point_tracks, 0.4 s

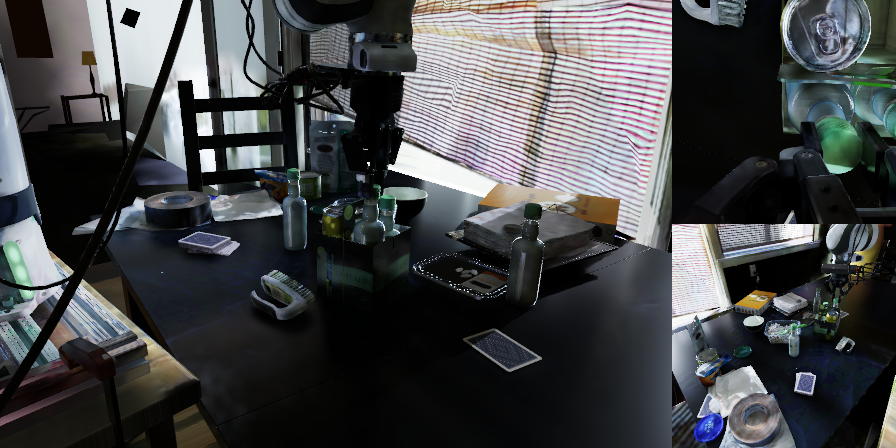R 53 -54 755, -3 95 32, 59 -24 77, 26. Camera 391, 0 -94 -33
0: (376.0, 106.7, 0.717)
1: (363.0, 190.9, 0.738)
2: (379.5, 185.4, 0.773)

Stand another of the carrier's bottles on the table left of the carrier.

0: (373.1, -18.3, 0.664)
1: (366.5, 76.2, 0.696)
2: (374.4, 75.7, 0.711)
